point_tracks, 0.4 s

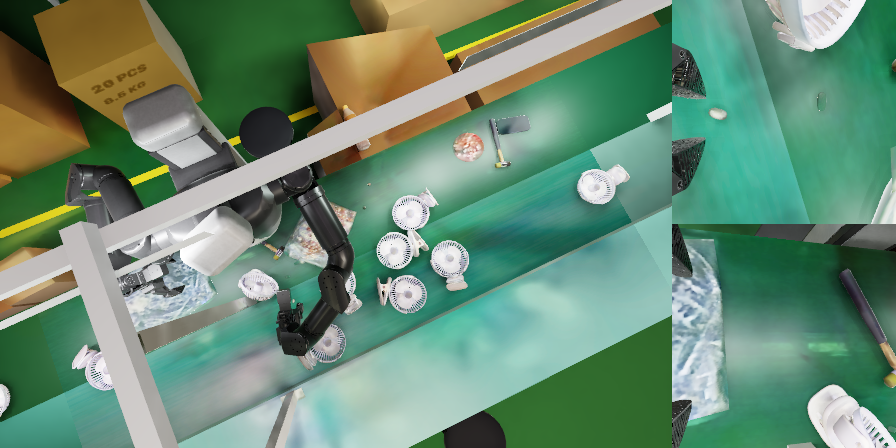R -582 186 1246, 31 -2 95, 42 90 -12, 92. L -176 335 1366, -2 -13 99, 99 -12 1, 30. Camera 1441, 0 -13 -99
0: (155.0, 278.9, 1.132)
1: (176.2, 259.6, 1.253)
2: (186.9, 287.0, 1.239)
10: (290.0, 316.8, 1.247)
11: (299.4, 304.4, 1.367)
12: (287.3, 305.8, 1.366)

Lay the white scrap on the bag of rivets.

0: (154.9, 278.8, 1.132)
1: (176.2, 259.6, 1.253)
2: (187.0, 287.0, 1.239)
10: (290.0, 313.4, 1.280)
11: (299.3, 301.4, 1.400)
12: (287.4, 302.8, 1.399)
